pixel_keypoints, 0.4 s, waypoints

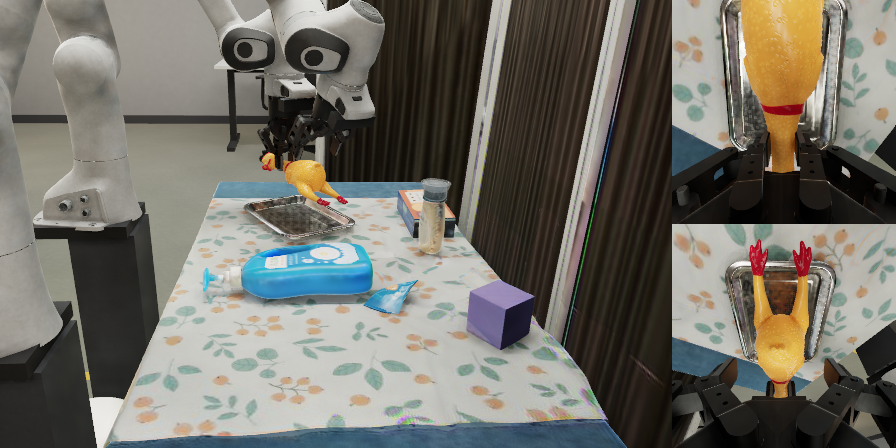R -43 -151 1205, -30 66 69, -83 17 -53, 85. L -118 -146 1329, -2 94 35, -83 18 -53, 23. Camera 463, 2 -94 -35

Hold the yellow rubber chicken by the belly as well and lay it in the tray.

R488361537492420533452429535 L449331500446408504454406495
